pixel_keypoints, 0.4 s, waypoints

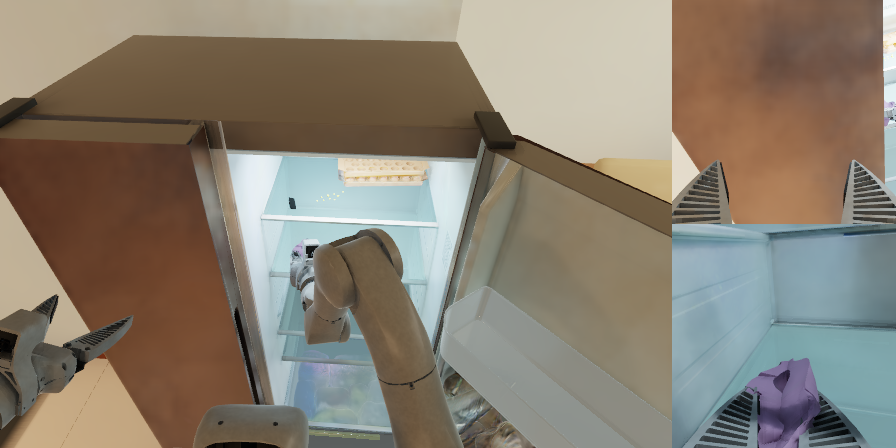R -90 82 1161, -18 -28 94, 98 -5 17, 39. L -425 153 710, 2 -31 95, 96 28 7, 119. Camera 851, 0 -78 -63

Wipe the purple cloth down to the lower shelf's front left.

R474565498465541501472540495
